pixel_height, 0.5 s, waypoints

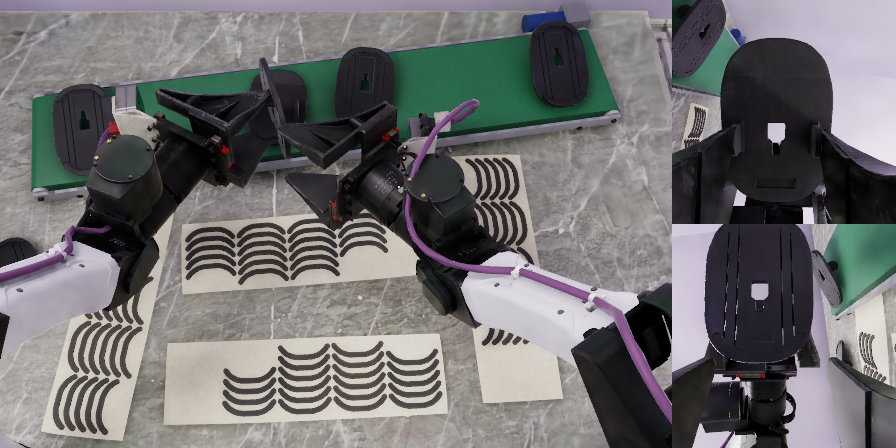R -29 675 374, -68 15 72, 5 99 -15, 85. L -76 675 424, 51 12 85, -2 -99 16, 64. Camera 863, 2 92 39, 100 -2 0

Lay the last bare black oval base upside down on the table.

R292131194502507502501 L258117187500500500485
